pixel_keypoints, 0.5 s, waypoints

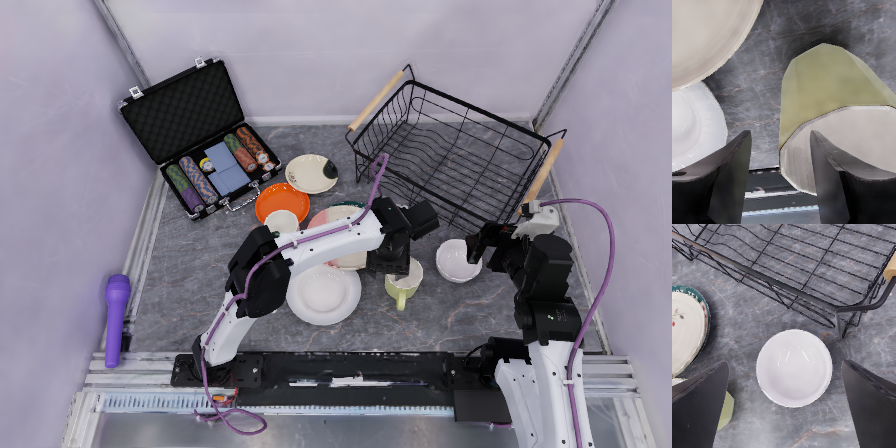R 321 32 847, -6 -59 80, 98 11 16, 85. L 115 114 933, 8 32 95, 99 8 -11, 41. Camera 969, -3 -49 -87

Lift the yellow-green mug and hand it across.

R677583500 L553557508562576507539573506
